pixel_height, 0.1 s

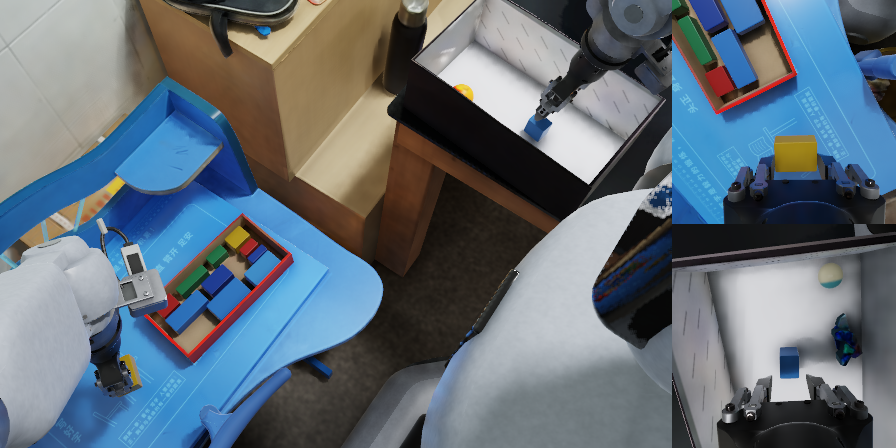R 335 844 578, -12 98 12, -74 -1 -67, 40. L -299 885 168, -11 99 -10, 41 -5 -91, 46. Camera 912, 0 91 41, 100 0 0

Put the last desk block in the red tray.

R547109068500500500499 L140358031501520499489
